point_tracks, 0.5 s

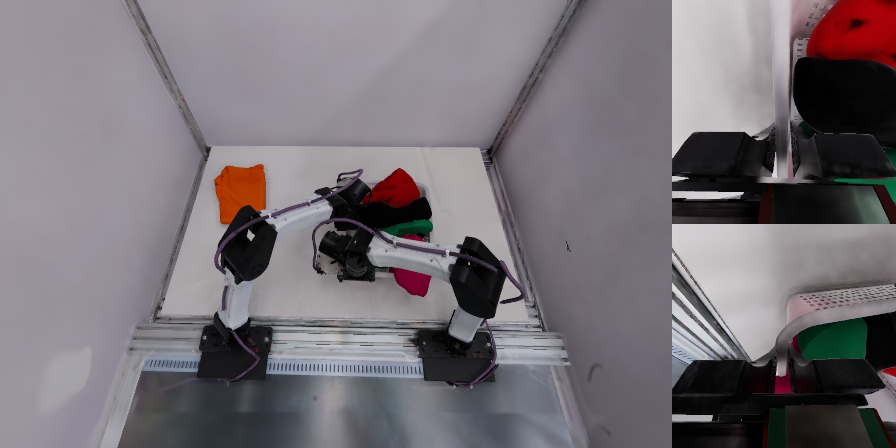R 92 144 935, 2 34 94, 7 -94 34, 16. L 47 6 1036, 19 4 98, 98 -5 -19, 17. Camera 970, -2 -52 -85
0: (371.1, 264.5, 0.823)
1: (367.7, 280.1, 0.929)
2: (368.0, 267.8, 0.941)
10: (344.6, 224.4, 0.918)
11: (356.4, 225.6, 1.033)
12: (345.1, 226.2, 1.040)

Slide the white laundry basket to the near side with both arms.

0: (327.5, 287.3, 0.792)
1: (329.8, 296.9, 0.902)
2: (330.0, 289.7, 0.909)
10: (301.9, 242.3, 0.885)
11: (314.3, 241.3, 1.003)
12: (307.9, 241.5, 1.006)
